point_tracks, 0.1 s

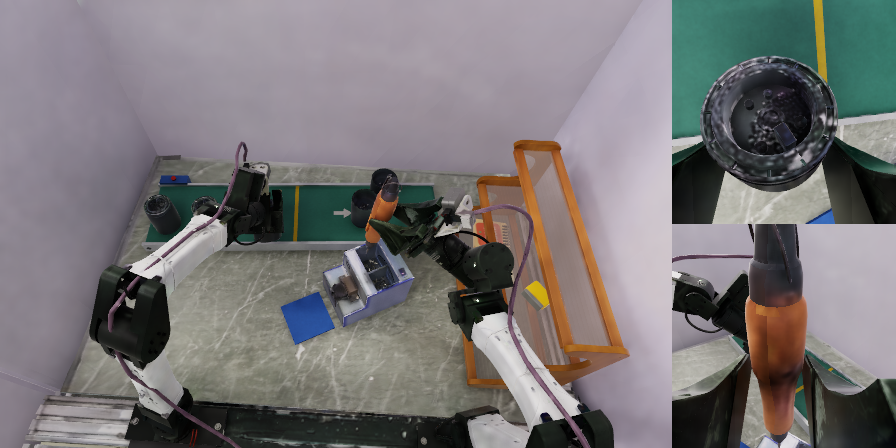R 88 -20 749, -77 -64 4, 58 -67 47, 38. L -175 -5 1024, 13 -15 98, 99 -1 -13, 69. Camera 985, 2 -54 -84
0: (435.9, 255.3, 0.744)
1: (375.9, 223.8, 0.735)
2: (392.6, 202.8, 0.762)
10: (249.5, 229.9, 0.906)
11: (283.0, 222.0, 1.018)
12: (248.3, 222.2, 1.029)

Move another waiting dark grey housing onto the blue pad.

0: (435.9, 255.3, 0.744)
1: (378.6, 220.5, 0.739)
2: (390.2, 205.9, 0.758)
10: (248.1, 236.0, 0.867)
11: (278.4, 230.7, 0.983)
12: (247.9, 233.7, 0.990)
